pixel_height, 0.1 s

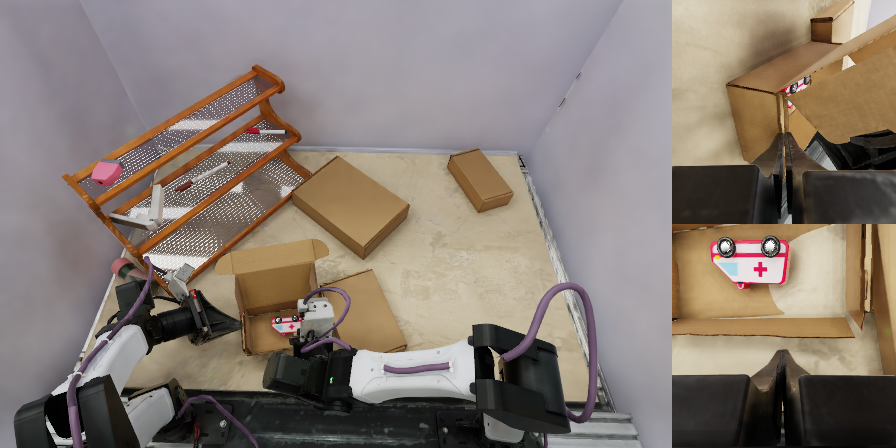R -60 807 222, -25 70 67, 97 18 16, 0. L -214 793 283, 75 46 47, 49 -87 6, 0. Camera 856, 0 83 56, 100 0 0

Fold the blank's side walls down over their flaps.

L238320069498498501500
